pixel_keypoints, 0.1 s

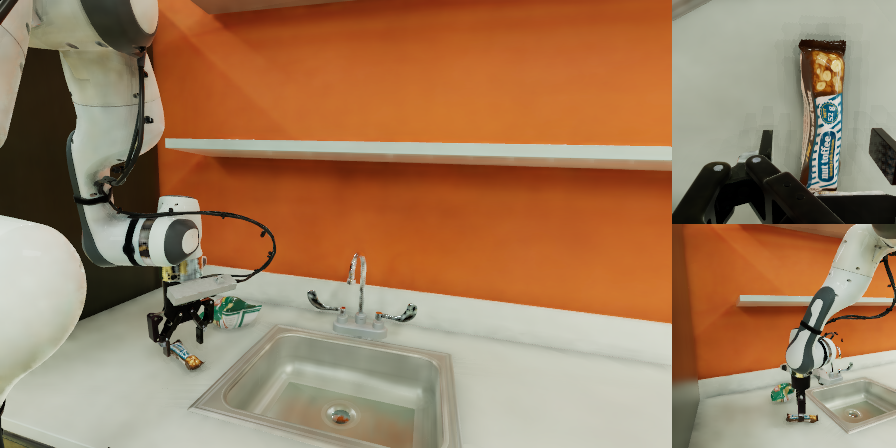R -349 282 752, -4 99 16, -63 10 -77, 72. Camera 550, 4 -99 -16

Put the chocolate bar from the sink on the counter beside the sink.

R345575482370640489323664470
